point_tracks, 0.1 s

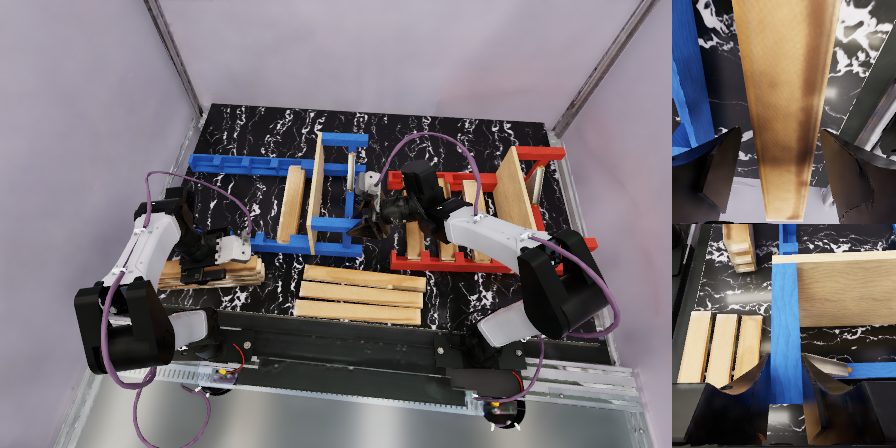R 38 4 872, -93 13 35, 8 -85 52, 23. L -314 106 910, 22 47 86, 6 87 -49, 69. Camera 899, -1 -51 -86
0: (403.7, 218.8, 0.830)
1: (351.8, 233.9, 0.861)
2: (352.8, 217.8, 0.883)
10: (177.3, 247.3, 0.807)
11: (204.0, 285.3, 0.889)
12: (207.9, 251.2, 0.932)

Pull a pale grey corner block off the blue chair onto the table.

0: (403.8, 218.7, 0.830)
1: (352.1, 229.4, 0.867)
2: (352.6, 222.0, 0.877)
10: (176.3, 247.4, 0.807)
11: (201.2, 286.3, 0.888)
12: (205.5, 252.0, 0.932)
